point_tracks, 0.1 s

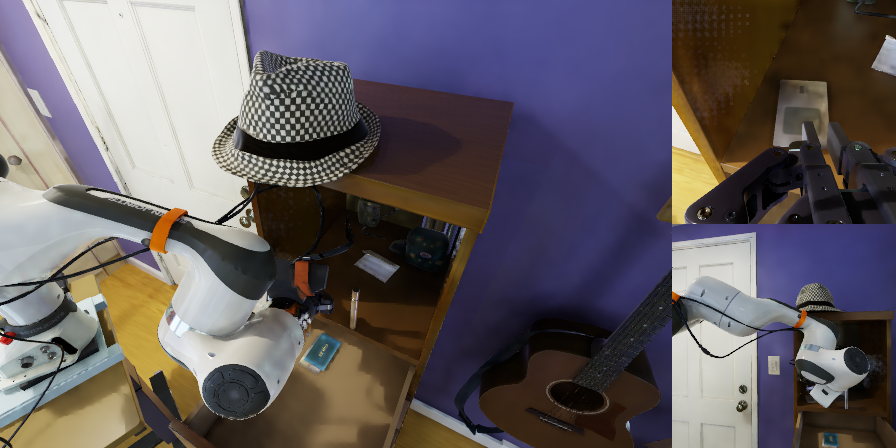R -58 137 666, 14 -12 98, 98 12 -13, 14. Camera 202, 1 -77 -64
0: (293.0, 310.3, 0.548)
1: (300.9, 287.0, 0.668)
2: (316.4, 289.3, 0.663)

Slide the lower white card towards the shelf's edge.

0: (301.1, 299.5, 0.570)
1: (306.0, 278.9, 0.690)
2: (321.3, 280.7, 0.686)
